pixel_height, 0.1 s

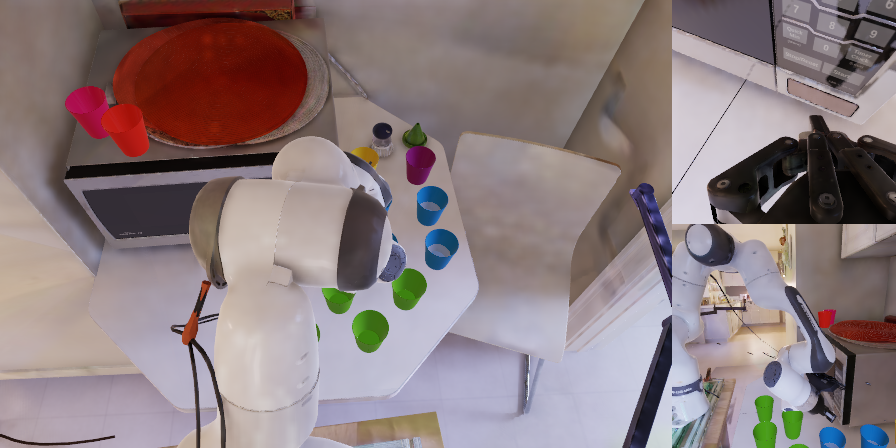R -25 1043 643, -35 72 59, 86 0 51, 0. Camera 1093, 0 84 55, 100 0 0

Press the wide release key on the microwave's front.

R325236051500500500501
